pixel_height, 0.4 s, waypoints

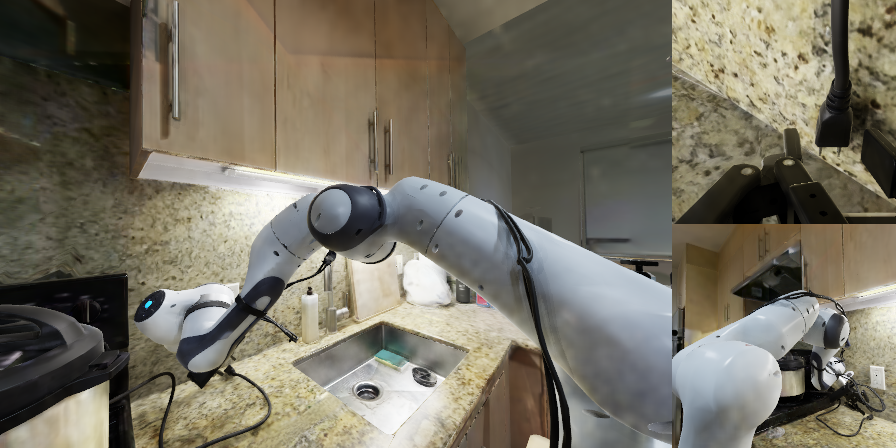R -334 400 717, 14 73 67, -52 63 -57, 37. Camera 441, 0 -2 100, 100 1 0

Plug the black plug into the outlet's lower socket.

R228369025499499503493
